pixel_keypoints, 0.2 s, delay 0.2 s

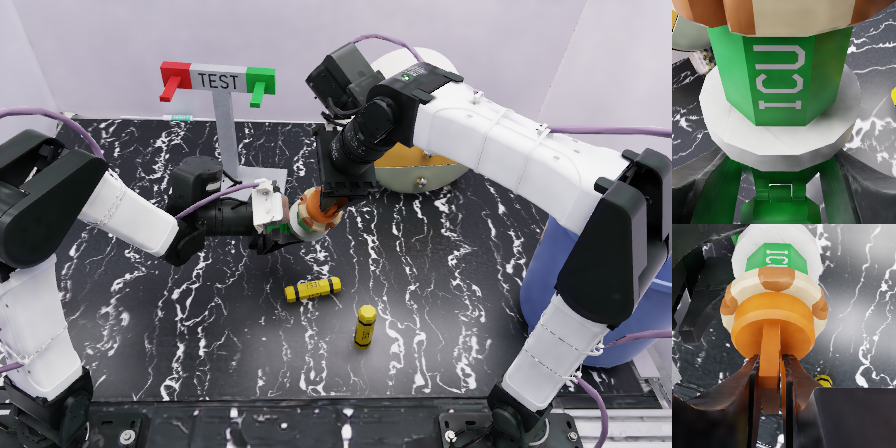R -10 -36 722, -33 24 91, 93 -5 35, 9. L -65 1 840, 94 0 34, 9 96 -25, 46. Camera 708, 6 -69 -72

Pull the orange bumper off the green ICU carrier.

R523424498487468500498460497 L392500500464523502461477498
